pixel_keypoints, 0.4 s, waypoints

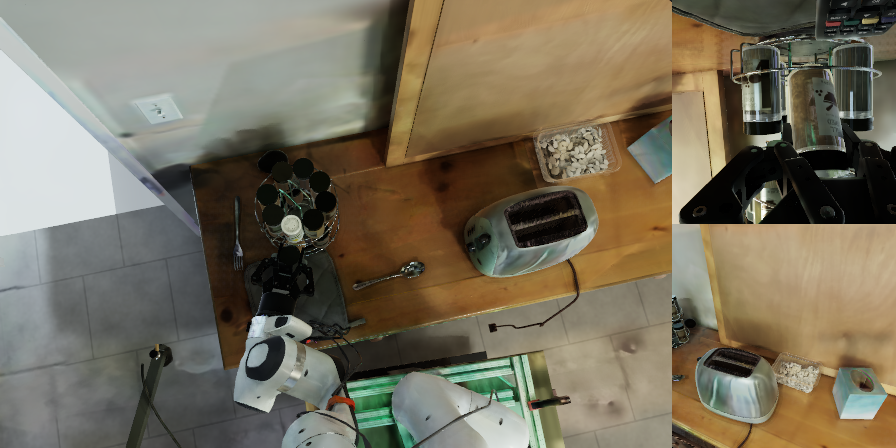R -97 60 1362, 18 -85 49, -98 -20 1, 43. Camera 1448, 0 -23 -97

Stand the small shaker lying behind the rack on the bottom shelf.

R444607493461539503451535502
